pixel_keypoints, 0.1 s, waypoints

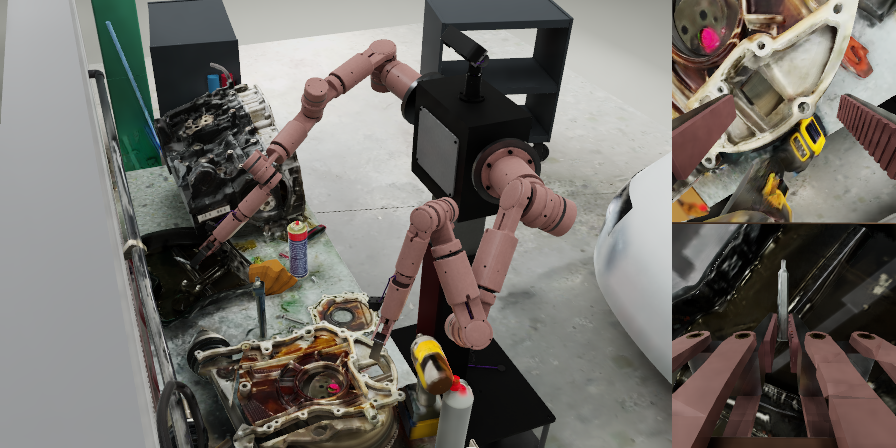R -397 105 2019, -69 68 26, 20 -18 96, 10. L 93 272 1546, -24 85 46, 32 -38 87, 81. Camera 1263, 0 -83 -56

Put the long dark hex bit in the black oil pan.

R389513500359558497365552503 L558620500
